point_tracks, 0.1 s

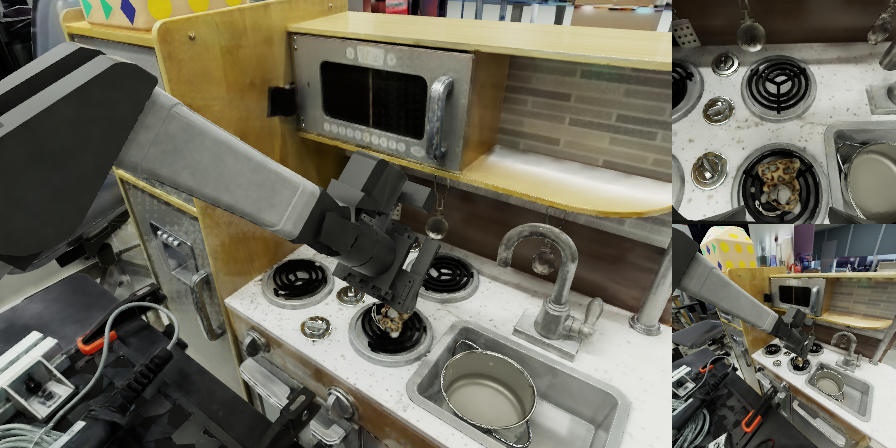R 75 106 641, 49 30 82, 75 33 -57, 73. Camera 543, -5 -83 -55
0: (349.3, 280.7, 0.543)
1: (362.9, 284.0, 0.668)
2: (415.5, 311.7, 0.615)

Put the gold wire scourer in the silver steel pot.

0: (351.4, 283.6, 0.554)
1: (364.2, 286.3, 0.679)
2: (416.1, 313.8, 0.625)
